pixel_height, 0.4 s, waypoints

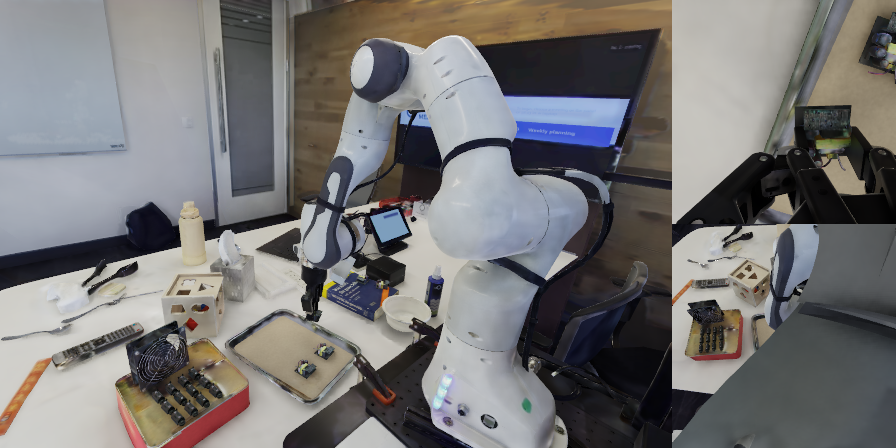R -36 584 815, 0 100 -1, -27 -1 -96, 33. Camera 664, 2 35 94, 100 -6 0

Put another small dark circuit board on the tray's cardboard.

R304323065501529500467
